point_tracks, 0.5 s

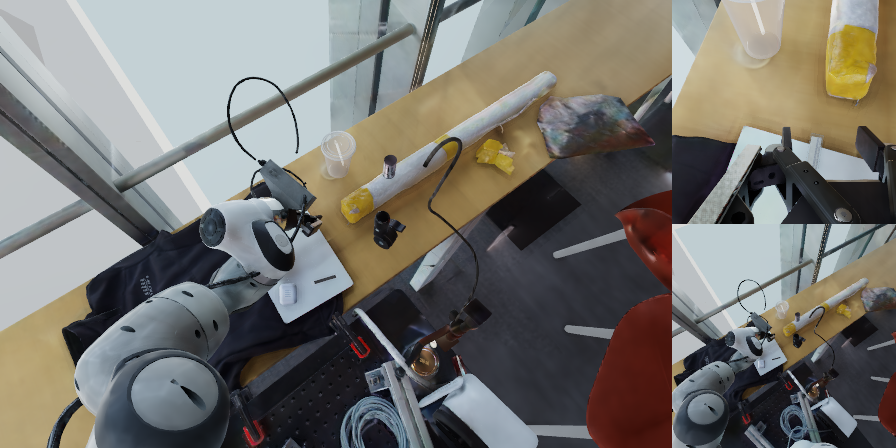R -68 -33 969, 44 -12 89, 74 61 -28, 60. Camera 967, 0 -42 -91
0: (282.9, 215.8, 0.862)
1: (298.5, 201.7, 0.980)
2: (320.9, 220.6, 0.958)

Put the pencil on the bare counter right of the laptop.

0: (258.6, 212.7, 0.848)
1: (271.9, 207.8, 0.971)
2: (291.4, 220.3, 0.955)
